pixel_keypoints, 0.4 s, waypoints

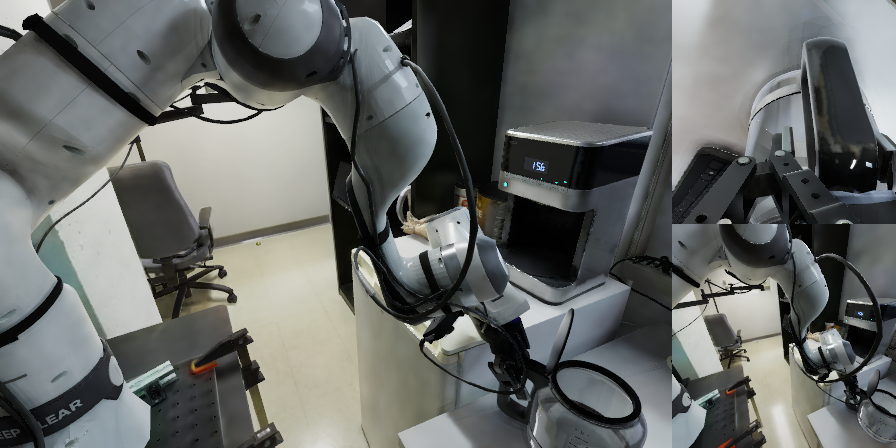R 340 285 601, 46 88 10, 59 -38 71, 53. Camera 510, -8 -91 -41

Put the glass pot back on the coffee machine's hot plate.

R665650493690757492697717487
